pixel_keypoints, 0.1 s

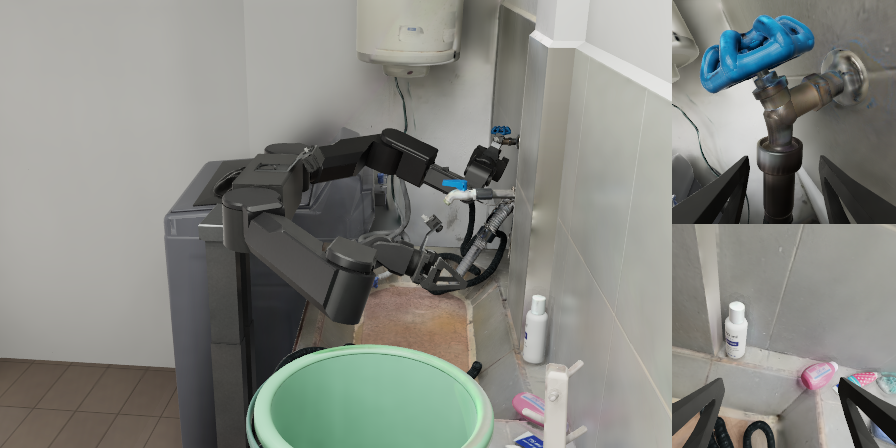R 247 114 1471, 93 36 1, -3 8 -100, 90. L 473 -204 2167, 44 -39 81, 85 46 -24, 54. Base. Camera 834, 0 -94 -34

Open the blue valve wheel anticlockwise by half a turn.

R566551500617577502625590498 L647416497671405495647387497
